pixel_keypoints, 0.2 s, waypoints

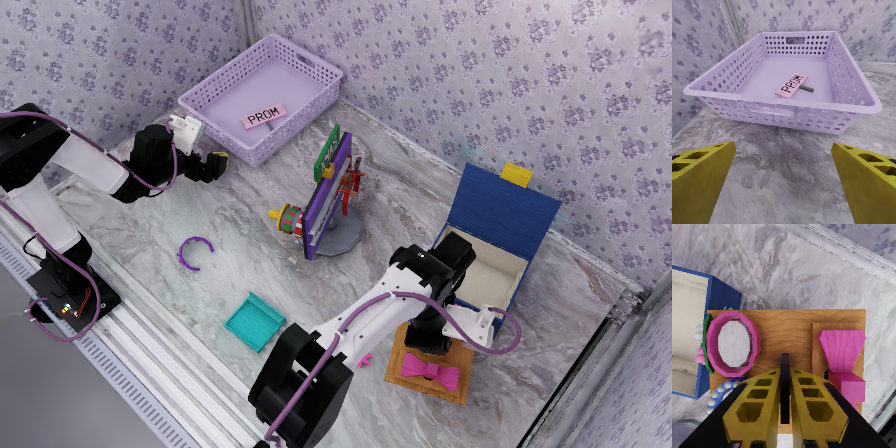R 174 202 987, 28 59 76, -28 80 -52, 7. L -299 -173 1315, 45 -41 80, 86 44 -26, 93. Camera 1057, -1 -57 -82

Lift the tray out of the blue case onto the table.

R575672525592722509587735515 L335413500
